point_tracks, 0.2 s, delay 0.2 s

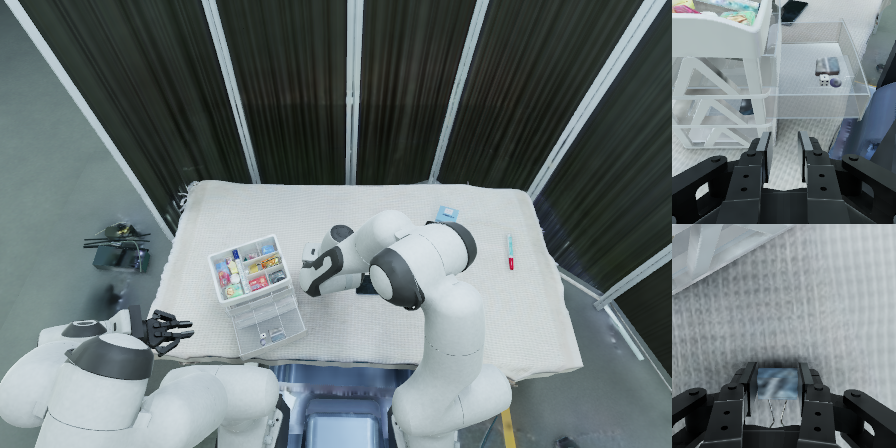R -56 195 1340, -23 51 83, 15 -82 55, 28. L -425 299 1090, 77 6 64, 38 76 -52, 20. Camera 1243, -2 -56 -83
0: (327.0, 265.4, 1.241)
1: (318.6, 286.3, 1.327)
2: (321.0, 273.9, 1.354)
10: (139.5, 334.8, 1.013)
11: (187.1, 336.0, 1.079)
12: (184.6, 323.2, 1.100)

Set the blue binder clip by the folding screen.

0: (327.0, 265.3, 1.241)
1: (318.0, 289.2, 1.321)
2: (321.6, 271.1, 1.360)
10: (139.5, 334.8, 1.014)
11: (187.1, 336.0, 1.080)
12: (184.7, 323.1, 1.101)
